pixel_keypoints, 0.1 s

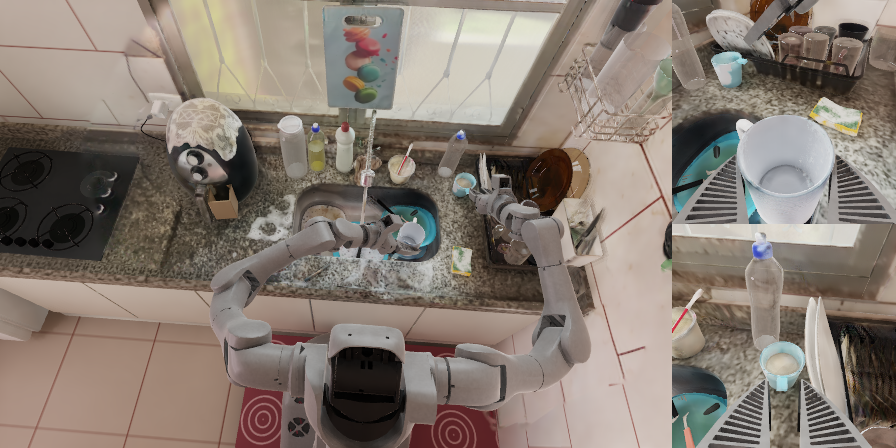R 491 -115 1366, -4 -33 94, 100 -4 3, 31. L 250 48 1321, 73 5 68, 36 81 -45, 96. Camera 1420, 1 -48 -88

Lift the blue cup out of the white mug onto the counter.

R655464495631451495649449495 L551519500581541502567501498
